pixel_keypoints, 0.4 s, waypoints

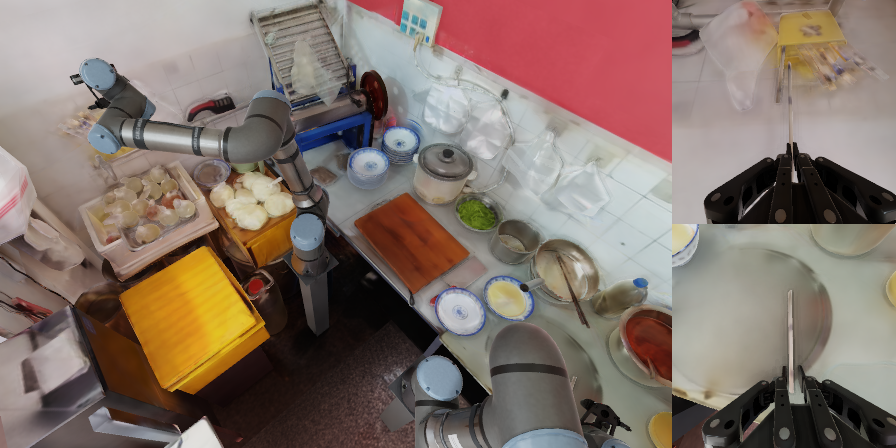R 680 597 1016, 22 29 93, 80 49 -35, 21. L -795 -489 1117, -58 -32 75, -78 48 -39, 6. Camera 1207, 0 -57 -82

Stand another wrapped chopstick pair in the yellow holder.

R744815501721792499732803503 L258278515254279516258278512
